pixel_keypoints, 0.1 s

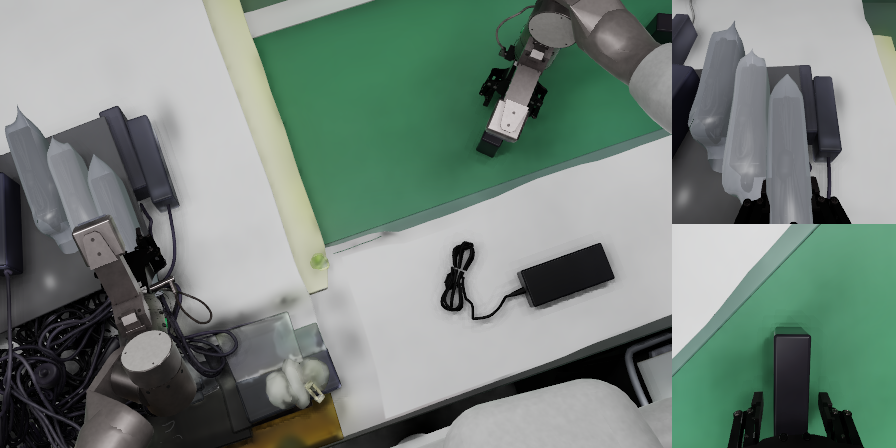R 269 -185 1317, -8 37 93, -90 -42 10, 54. L -286 25 1140, -30 -57 76, 92 -38 8, 32. Camera 1255, 0 -22 -97

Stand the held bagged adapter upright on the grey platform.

R690265504691343504646312504 L302611502298524500285532503
